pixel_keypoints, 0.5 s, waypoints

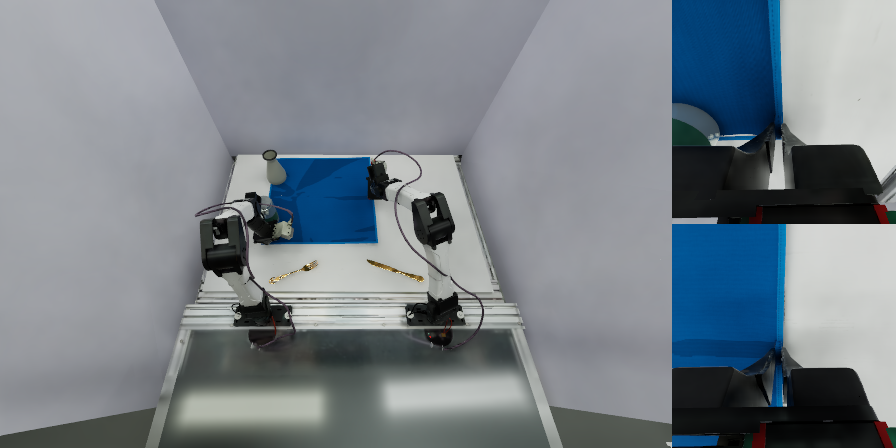R 168 -131 1170, -2 -18 98, 100 -2 2, 8. L -281 73 1065, 29 48 83, 1 86 -51, 8. Camera 972, 0 -50 -86

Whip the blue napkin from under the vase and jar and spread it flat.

R539461504533458504536458503 L412508492429531496429526490
